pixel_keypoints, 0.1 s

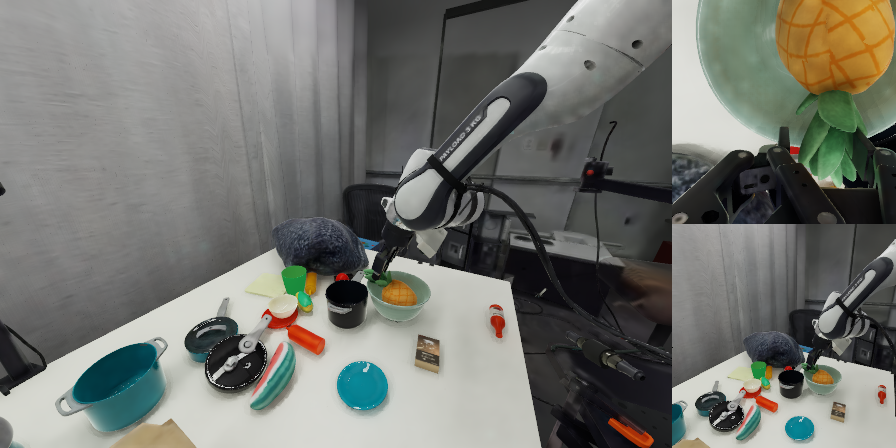R 122 136 649, -24 84 48, -55 29 -78, 48. Camera 457, -1 -94 -33

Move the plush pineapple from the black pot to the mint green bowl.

R560517495551557519535582470
